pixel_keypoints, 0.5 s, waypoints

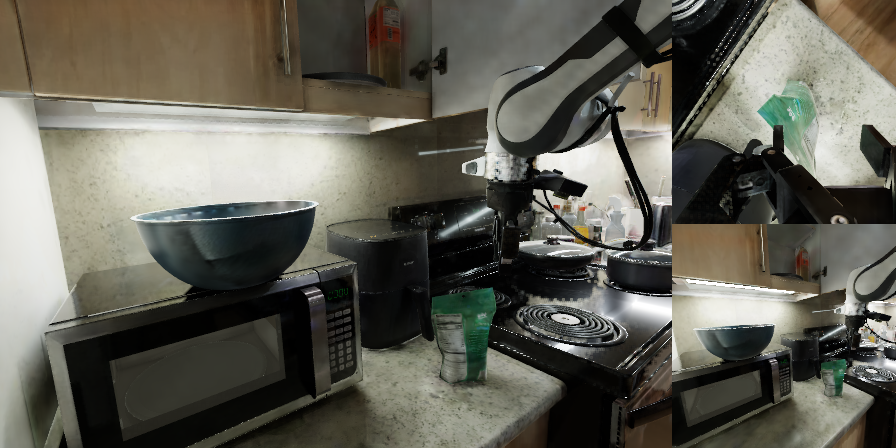R 324 79 633, 6 96 27, -32 27 -91, 62. Camera 455, -5 -99 -15

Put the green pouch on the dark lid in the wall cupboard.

R626493607617570577635586585
